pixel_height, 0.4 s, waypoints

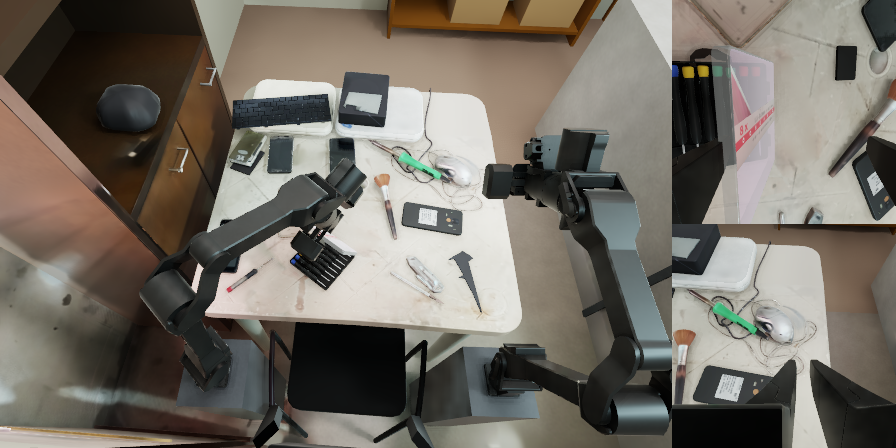R 366 589 451, 3 65 76, 100 -2 -2, 9. L -7 735 424, 12 92 38, 58 -38 72, 86. Camera 866, 0 87 50, 100 0 0

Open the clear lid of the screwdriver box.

R520174277500500500501 L343210136495500504500
